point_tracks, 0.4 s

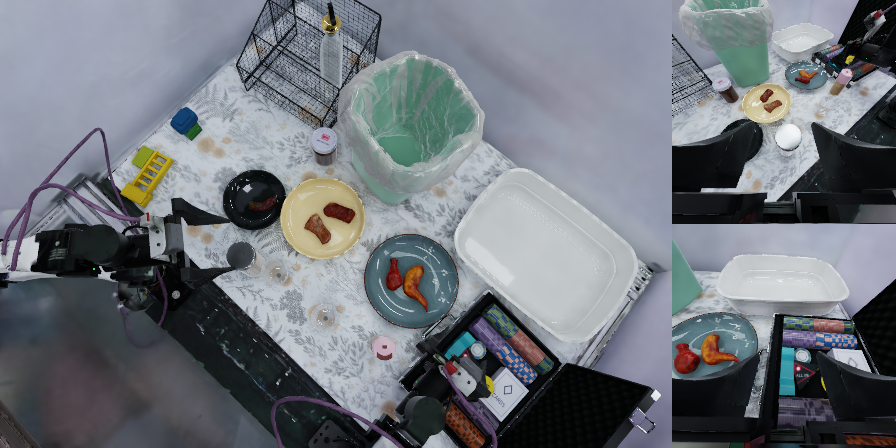R 262 252 838, 71 -63 32, 71 65 -27, 91. L -204 37 757, 97 -13 21, 18 95 -24, 87. Camera 963, 0 -24 -97
0: (426.7, 392.2, 0.800)
1: (442.9, 327.8, 0.853)
2: (486.0, 367.9, 0.823)
10: (156.4, 253.2, 0.732)
11: (228.6, 272.4, 0.744)
12: (222.1, 216.3, 0.770)

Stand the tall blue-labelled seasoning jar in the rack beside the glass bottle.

0: (426.7, 392.2, 0.800)
1: (443.0, 327.8, 0.853)
2: (486.1, 367.9, 0.823)
10: (162.2, 258.9, 0.755)
11: (232.6, 277.3, 0.772)
12: (225.4, 222.5, 0.798)
